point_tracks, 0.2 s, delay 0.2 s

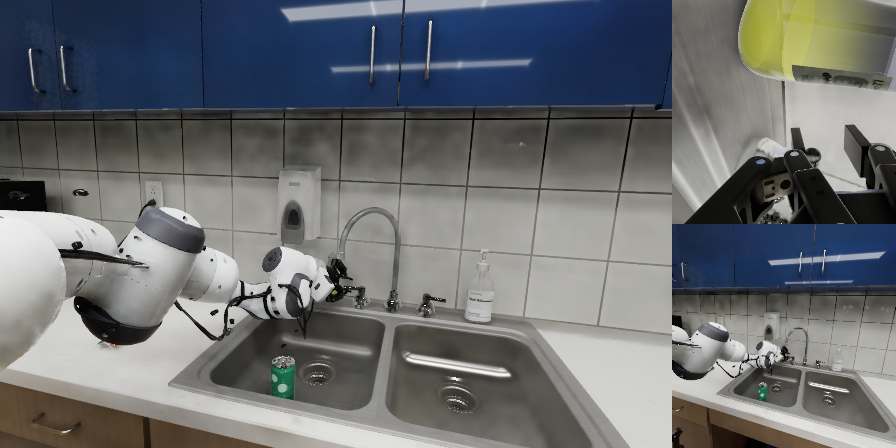R 39 202 1081, 59 33 74, 14 -94 30, 35. Camera 432, 3 -99 -15
0: (325.7, 277.7, 0.992)
1: (346.8, 293.6, 1.073)
2: (349.0, 276.8, 1.089)

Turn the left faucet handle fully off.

0: (327.8, 276.2, 0.996)
1: (348.5, 291.2, 1.079)
2: (350.5, 274.8, 1.094)
